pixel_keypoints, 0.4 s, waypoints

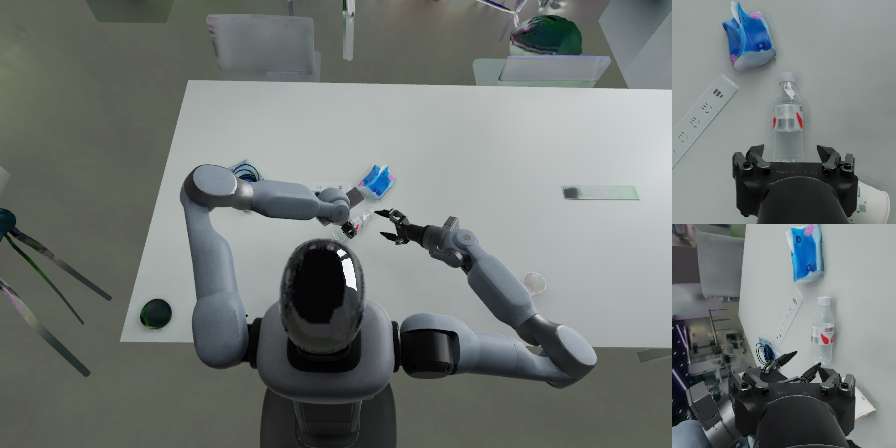R 137 -5 1303, -72 -23 66, 27 78 57, 84. L 31 8 1422, 13 21 97, 60 76 -25, 79. Camera 1343, 0 -47 -88

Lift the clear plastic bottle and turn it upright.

R573511500539477498545518502 L508495542520523539502490539
